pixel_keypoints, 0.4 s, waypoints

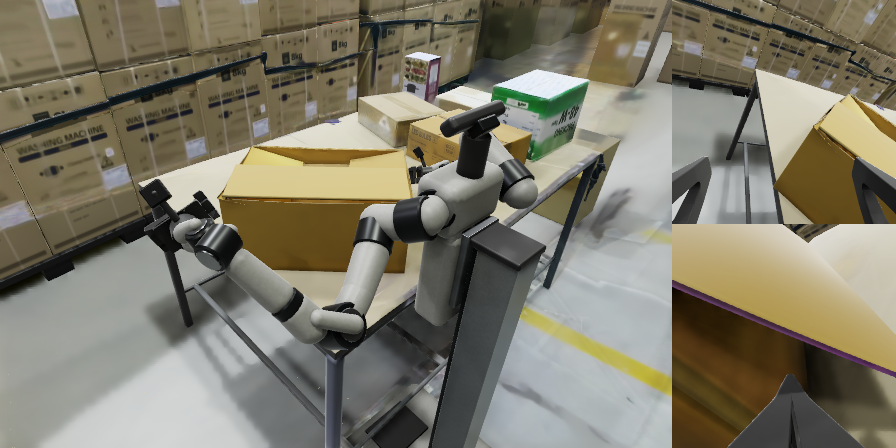R 245 -186 1700, -99 10 2, 1 -2 100, 0. L -336 -27 922, -43 -37 82, 80 -59 15, 88. Camera 910, 0 -83 -56

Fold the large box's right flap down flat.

R580424502550424502550424502 L352514500366459501322504500
